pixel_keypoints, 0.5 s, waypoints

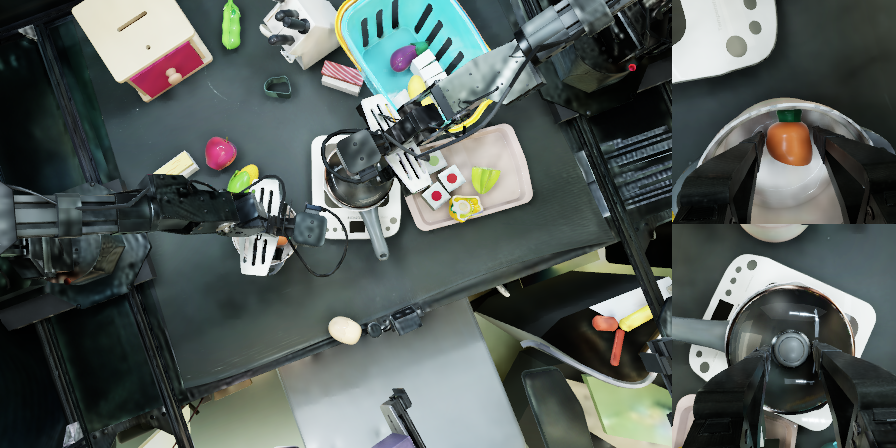R 42 -87 769, -47 32 82, -47 -88 7, 31. L -99 21 838, 27 18 95, -10 98 -16, 38. Camera 859, -1 -7 -100

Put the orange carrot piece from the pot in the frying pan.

R570368500529427501523411498 L414499500443526504444509496
